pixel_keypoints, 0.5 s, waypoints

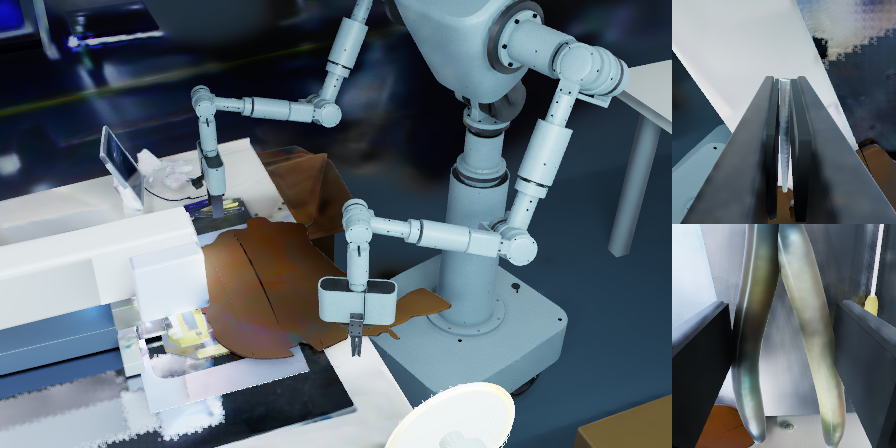R -330 -45 2298, 0 81 59, -33 -56 76, 48. L 44 266 1791, 0 81 58, -100 -5 7, 5. Base. Head -15 53. Camera 1367, 0 -81 -59

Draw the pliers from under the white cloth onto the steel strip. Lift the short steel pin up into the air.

R376425503381484510378478495 L521622500516684500524685500 B500500500
